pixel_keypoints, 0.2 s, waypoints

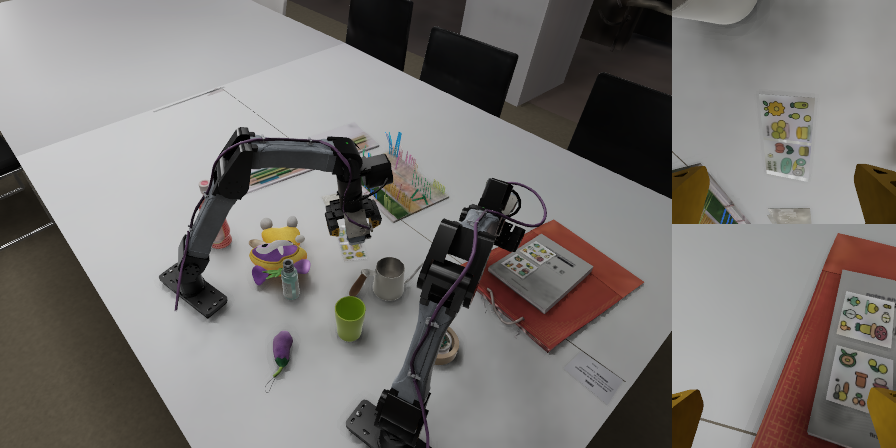R 406 15 1184, 43 9 90, 81 40 -43, 92. L 48 13 1196, 10 68 73, -98 21 -6, 80. Camera 956, 0 -73 -69

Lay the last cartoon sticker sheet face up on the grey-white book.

R650503500635495501680523498 L509458466498515470532499471
